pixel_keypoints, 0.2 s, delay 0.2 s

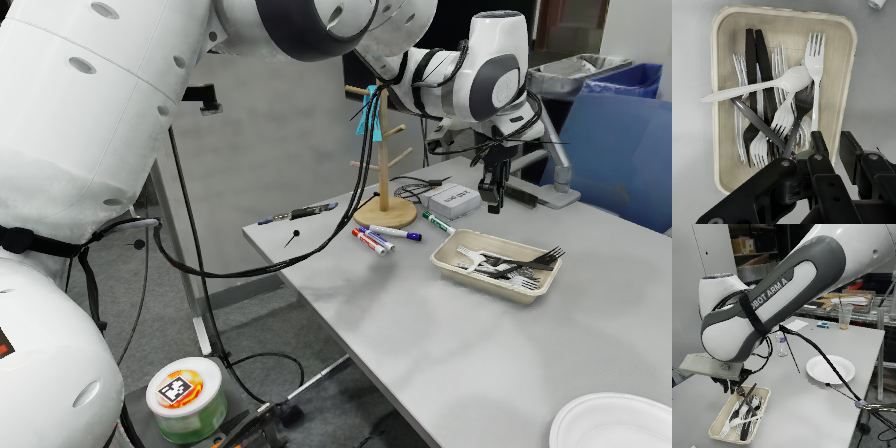R 304 -37 882, 19 78 59, 50 -60 63, 18. Camera 579, -7 -87 -49

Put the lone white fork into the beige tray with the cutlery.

R659386500656475503661462498
